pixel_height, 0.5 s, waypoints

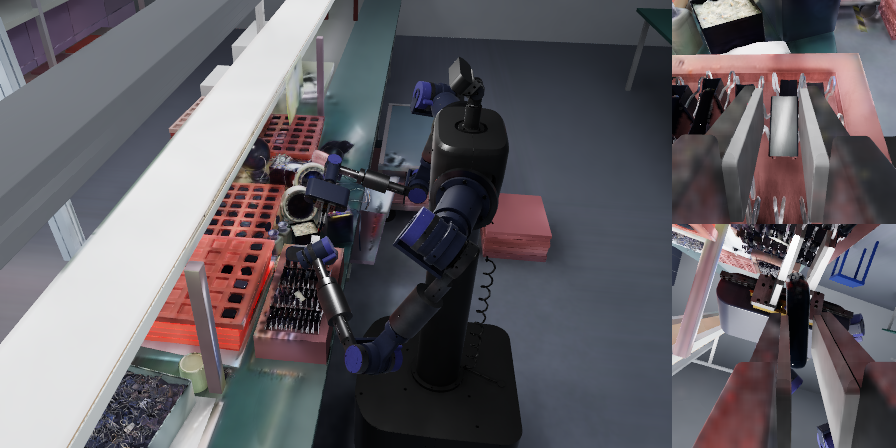R -50 1158 1707, -14 26 -95, 95 32 -5, 10. L -62 1220 1620, 10 53 84, 99 2 -13, 15. Camera 1277, 0 56 83, 100 0 0

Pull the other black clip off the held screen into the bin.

R322222119516470608490 L319258017500500499485
